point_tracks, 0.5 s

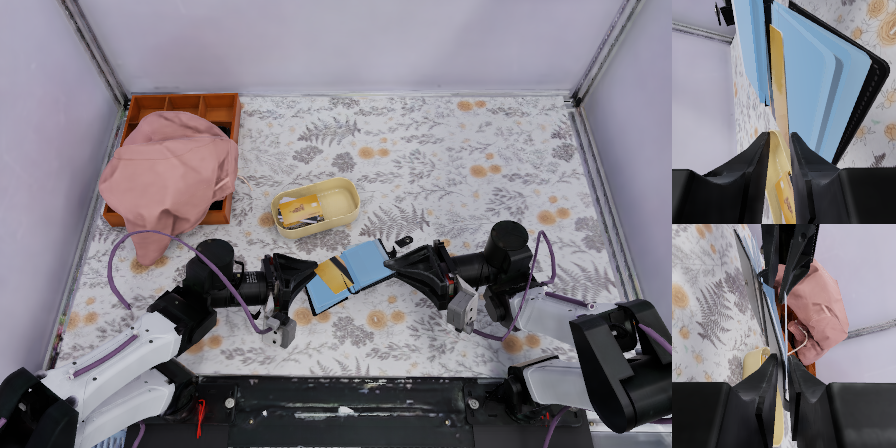R 96 78 864, -98 16 -6, -9 -79 -60, 8. L -44 85 892, 96 -2 29, -14 84 52, 16. Camera 964, -2 -50 -87
0: (460.4, 257.8, 0.872)
1: (392.5, 275.7, 0.873)
2: (392.1, 263.5, 0.856)
10: (242.4, 275.4, 0.857)
11: (310.0, 279.9, 0.902)
12: (312.3, 263.9, 0.883)

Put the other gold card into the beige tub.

0: (459.3, 259.0, 0.871)
1: (391.6, 276.1, 0.868)
2: (391.2, 267.4, 0.856)
10: (245.1, 270.7, 0.846)
11: (313.7, 275.4, 0.889)
12: (316.0, 259.7, 0.870)
